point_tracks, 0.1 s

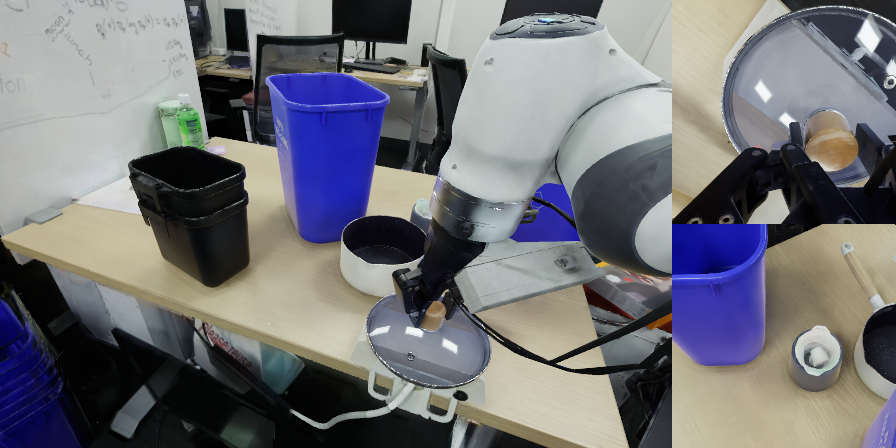R 128 120 474, -7 76 64, -95 15 -28, 44. Camera 459, 3 -84 -54
0: (457.7, 249.2, 0.397)
1: (452.1, 308.3, 0.483)
2: (410.3, 319.0, 0.465)

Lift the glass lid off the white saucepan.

0: (455.8, 249.4, 0.397)
1: (455.5, 307.2, 0.485)
2: (403.4, 320.6, 0.463)
